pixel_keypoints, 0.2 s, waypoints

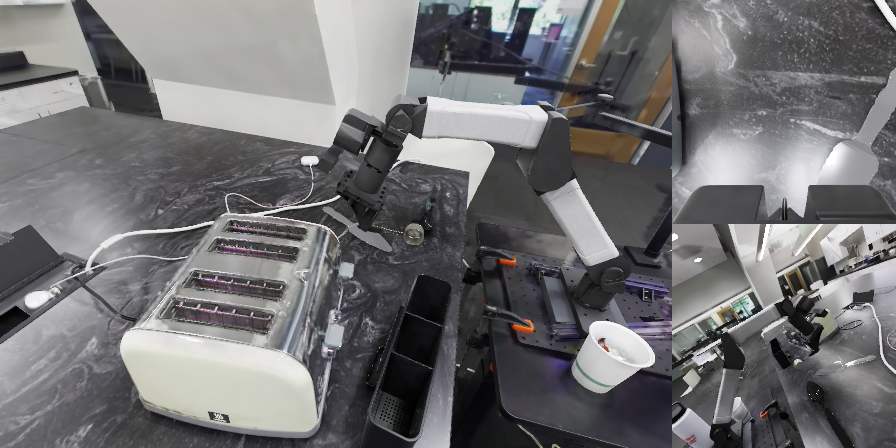R 66 5 710, -37 71 61, 29 -53 80, 3. Camera 496, 3 -81 -59

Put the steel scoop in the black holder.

R570431409535508399535502395
